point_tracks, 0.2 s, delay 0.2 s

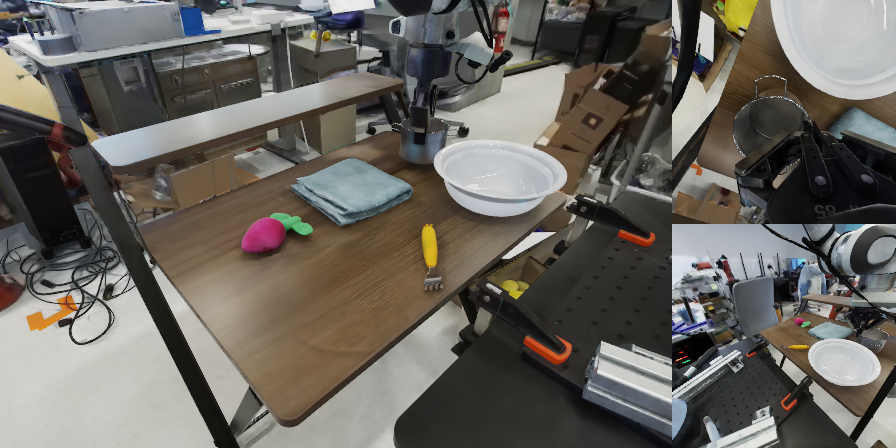R 161 -165 752, 2 83 55, -34 52 -78, 4. Camera 381, -2 -82 -58
0: (427.7, 71.3, 0.686)
1: (421.7, 135.1, 0.761)
2: (419.5, 139.6, 0.742)

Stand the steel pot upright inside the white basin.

0: (446.4, 15.8, 0.618)
1: (438.2, 91.5, 0.694)
2: (435.7, 94.8, 0.679)
